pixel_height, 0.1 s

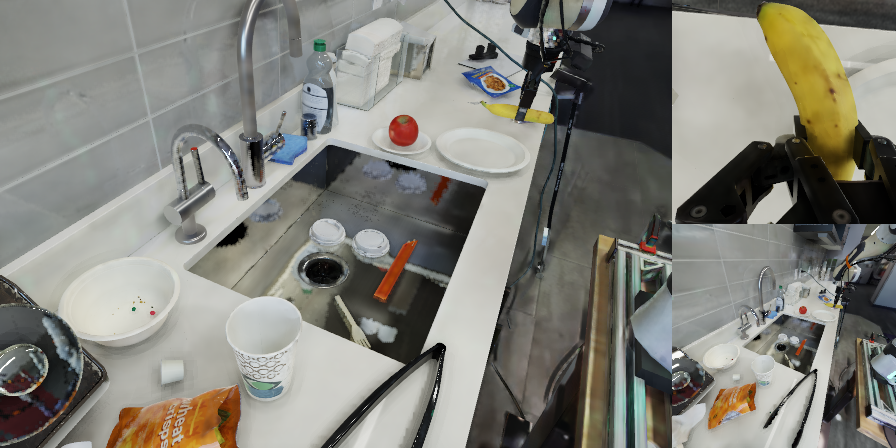R 490 437 1051, 0 100 1, -37 1 -93, 35. Camera 695, 3 61 79, 100 -6 0

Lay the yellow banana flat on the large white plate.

R516118259502500497499
